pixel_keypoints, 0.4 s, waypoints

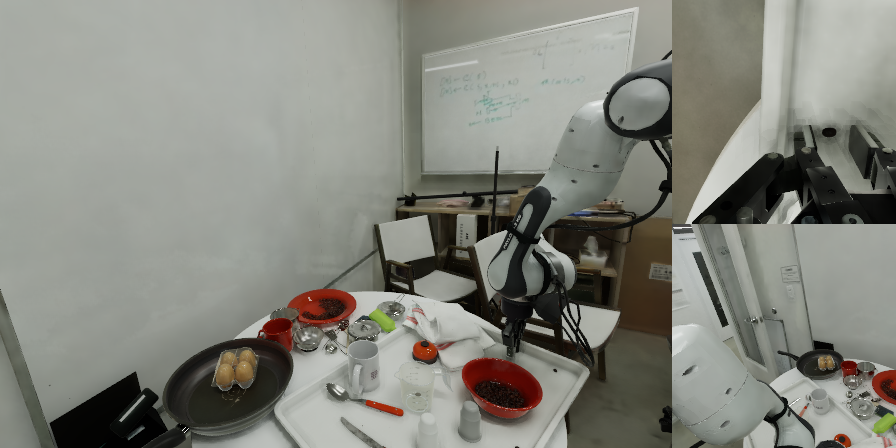R 485 346 889, 6 97 24, -72 21 -66, 32. Camera 606, -6 -97 -24

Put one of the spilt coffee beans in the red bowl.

R679634502679684505671699499
